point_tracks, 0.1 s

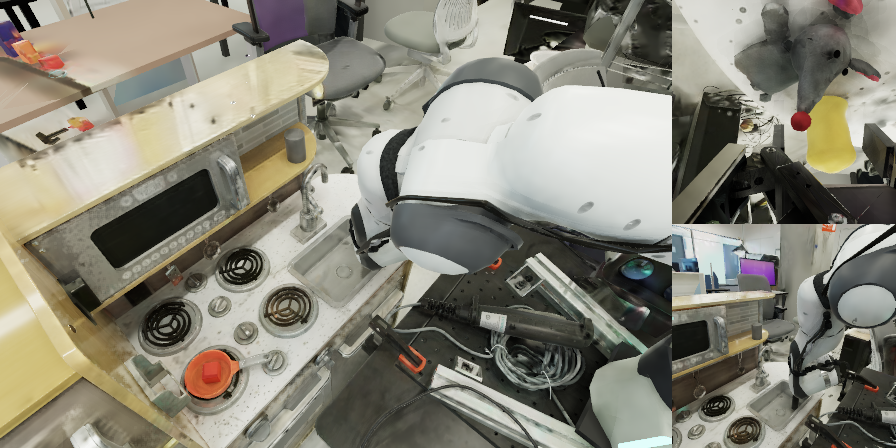R 186 -60 1022, 19 2 98, -95 -23 19, 60. Camera 755, 0 -66 -75
0: (401.7, 198.9, 0.905)
1: (416.6, 205.6, 1.015)
2: (388.3, 199.4, 1.030)

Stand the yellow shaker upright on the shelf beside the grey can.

0: (400.6, 198.7, 0.907)
1: (415.5, 205.9, 1.017)
2: (387.4, 200.1, 1.033)
